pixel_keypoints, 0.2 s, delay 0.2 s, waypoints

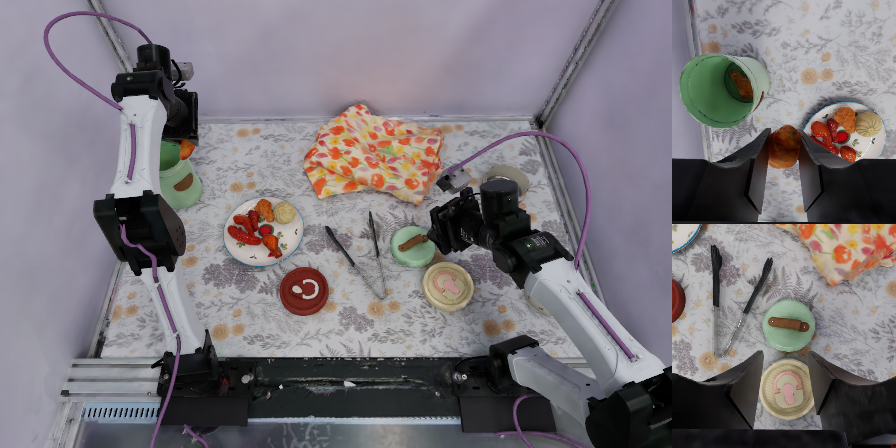R 215 8 869, -45 -26 85, 82 -50 28, 47. L -331 -193 943, -3 -2 100, 100 -2 3, 26. Camera 937, -2 -52 -86

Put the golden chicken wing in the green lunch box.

R614512491565491492587470486 L314348517336362514328364514
